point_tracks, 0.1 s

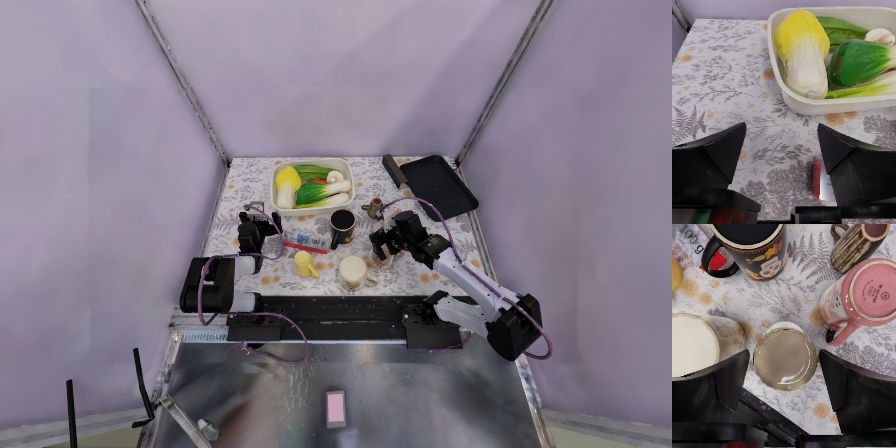R 170 65 919, -41 -12 90, 80 -52 30, 87. L -268 -25 1024, 6 -73 68, 100 1 -7, 87. Camera 972, -1 -51 -86
0: (406.6, 249.5, 0.810)
1: (372.8, 250.9, 0.903)
2: (395.4, 234.4, 0.934)
10: (260.1, 241.3, 0.942)
11: (281.3, 217.9, 1.020)
12: (254.7, 217.6, 1.028)

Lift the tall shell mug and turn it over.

0: (406.0, 251.9, 0.826)
1: (372.9, 252.7, 0.919)
2: (395.3, 236.6, 0.950)
